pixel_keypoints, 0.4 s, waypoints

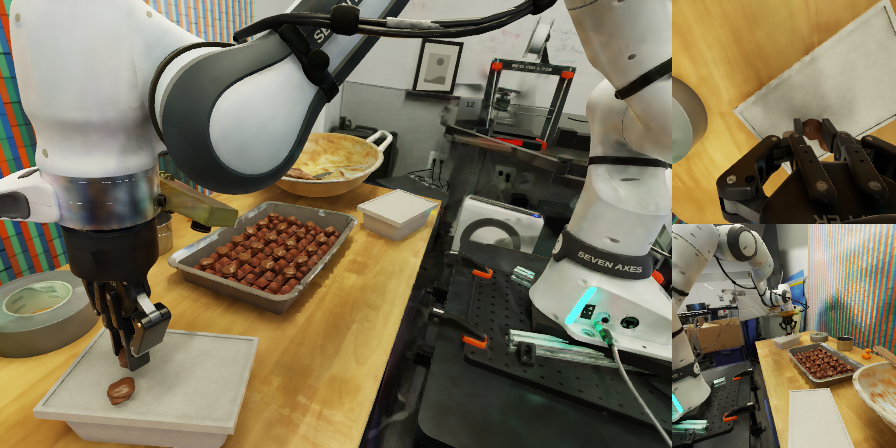R -227 139 409, -12 89 43, 80 35 -49, 24. Camera 417, 11 -89 -44

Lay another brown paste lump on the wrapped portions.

R286536494293664492311690497
